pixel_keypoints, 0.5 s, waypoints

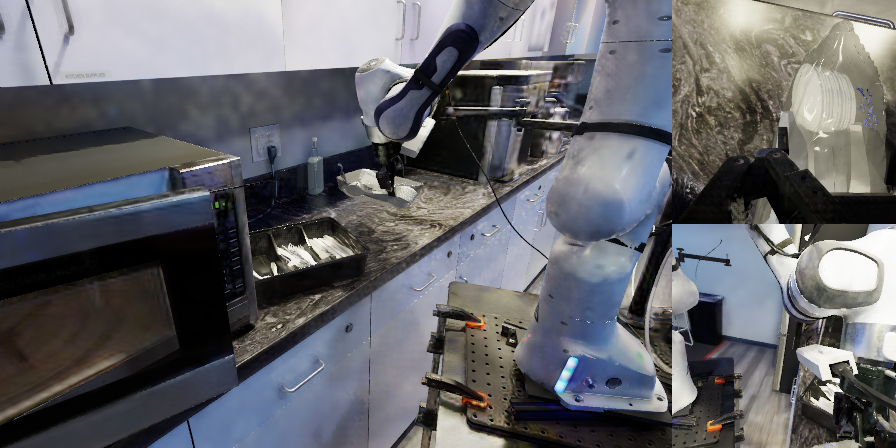R 166 -103 1057, 27 70 66, -45 70 -56, 59. Camera 497, -1 -91 -41

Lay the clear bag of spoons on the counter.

R562414558573454543568468566
